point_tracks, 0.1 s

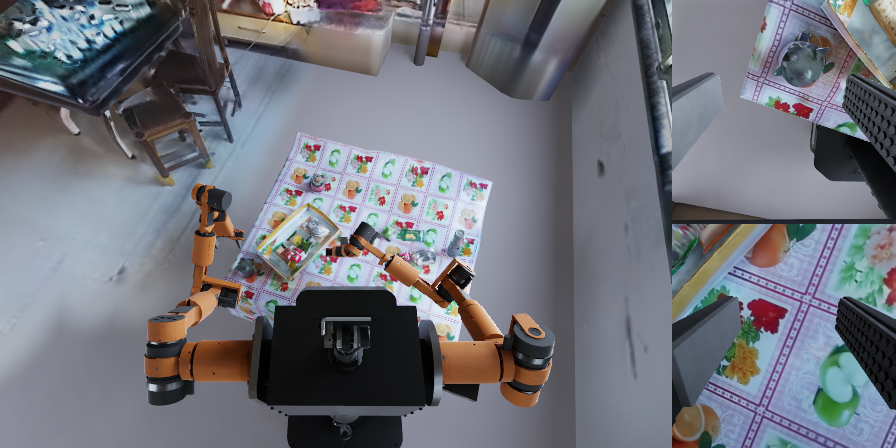R 18 111 1483, -10 10 99, 100 0 10, 59. L -378 77 1353, 1 51 86, 100 -1 -1, 72. Camera 1418, -2 -49 -87
0: (344.4, 251.8, 1.364)
1: (330.5, 252.8, 1.479)
2: (350.8, 252.7, 1.487)
10: (219.3, 228.8, 1.250)
11: (241.6, 245.7, 1.353)
12: (215.6, 246.0, 1.354)

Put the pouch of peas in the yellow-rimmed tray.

0: (360.1, 254.0, 1.369)
1: (349.0, 253.5, 1.490)
2: (369.3, 257.8, 1.486)
